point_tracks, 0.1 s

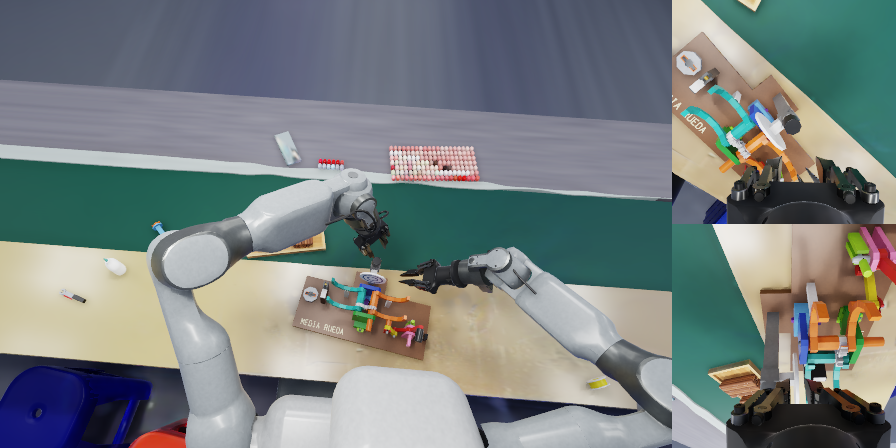R 192 158 1090, -69 16 71, -24 87 -44, 19. L 116 75 1027, 27 48 83, 76 -63 12, 40. Camera 1256, 1 -45 -90
0: (438.7, 275.9, 1.005)
1: (403.5, 272.4, 1.098)
2: (401.2, 284.9, 1.081)
10: (369.6, 230.8, 0.927)
11: (386.6, 244.2, 1.031)
12: (369.9, 258.4, 1.024)

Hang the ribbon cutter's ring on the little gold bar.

0: (438.6, 275.9, 1.005)
1: (403.4, 272.4, 1.098)
2: (401.1, 285.1, 1.081)
10: (368.3, 230.2, 0.930)
11: (385.5, 243.3, 1.034)
12: (368.7, 257.8, 1.026)
